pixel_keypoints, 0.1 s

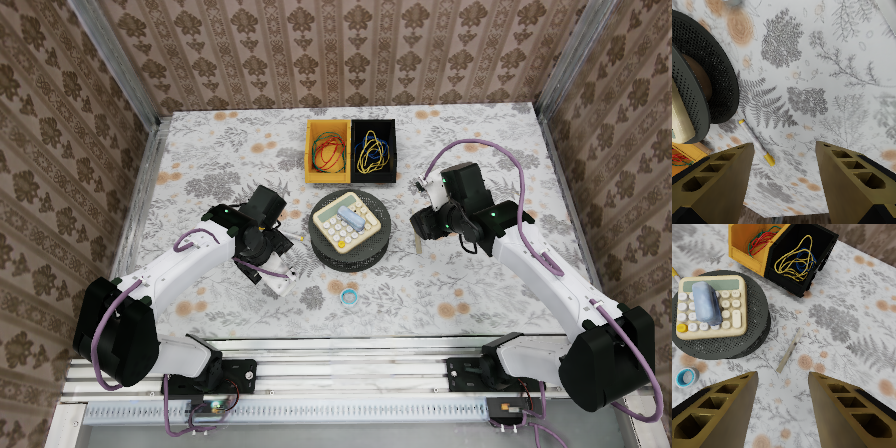R 201 -20 906, -24 -8 97, 86 -47 18, 47. L -144 84 942, 15 34 93, -68 72 -15, 62. Camera 952, -3 -49 -87

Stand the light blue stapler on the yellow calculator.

R621490499579496498606473499 L419533500424574501448538500
